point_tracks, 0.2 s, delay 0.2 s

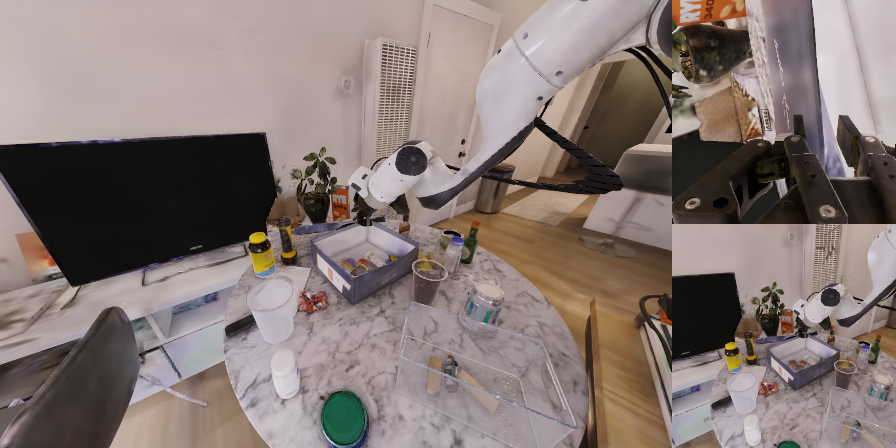R 70 -34 752, -26 28 92, 14 96 -26, 30. Camera 527, -3 -90 -44
0: (369.2, 201.8, 0.641)
1: (354.5, 208.1, 0.758)
2: (356.7, 221.1, 0.746)

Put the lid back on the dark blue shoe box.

0: (369.3, 202.5, 0.642)
1: (354.6, 208.7, 0.759)
2: (356.9, 221.8, 0.746)
